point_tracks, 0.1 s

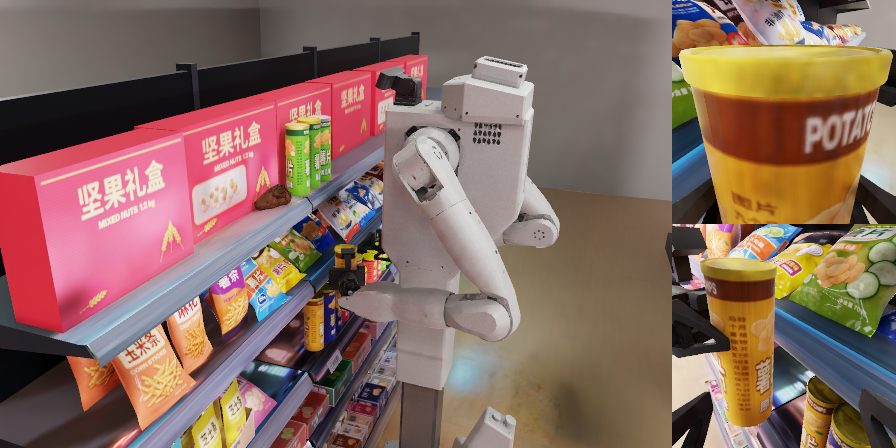R 111 94 2029, -82 25 -51, -57 -31 76, 89. L 32 147 1930, -5 -32 95, 100 -2 4, 69. Camera 1139, 0 -94 -34
0: (395.4, 242.2, 2.091)
1: (378.3, 257.1, 1.988)
2: (358.9, 246.0, 2.071)
10: (348.2, 284.4, 1.816)
11: (359.4, 268.7, 1.931)
12: (332.2, 269.3, 1.928)

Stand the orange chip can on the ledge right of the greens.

0: (393.7, 246.9, 2.089)
1: (378.3, 261.5, 1.982)
2: (357.6, 251.0, 2.062)
10: (348.0, 276.6, 1.814)
11: (358.9, 261.0, 1.928)
12: (333.5, 261.4, 1.926)
